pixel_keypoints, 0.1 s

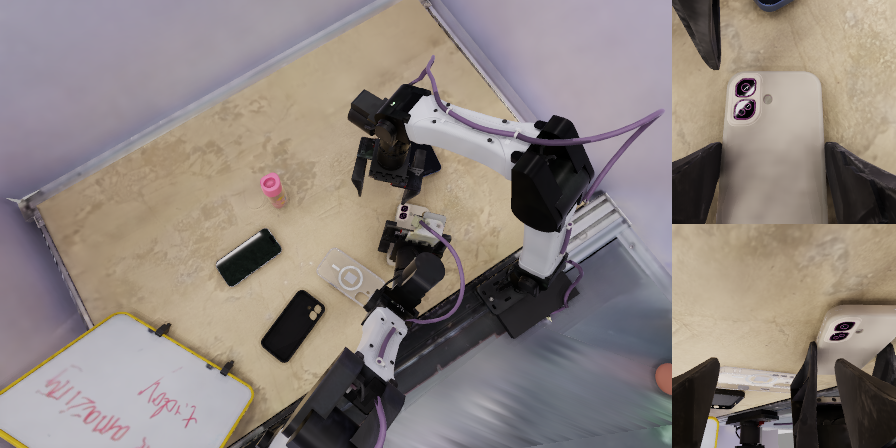R 104 -68 806, 1 36 93, 98 20 -8, 90. L 169 17 826, 22 -75 63, 97 23 -6, 75. Camera 837, 0 -20 -98

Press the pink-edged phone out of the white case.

R557420494522451494574468497 L568577500590517501557505499
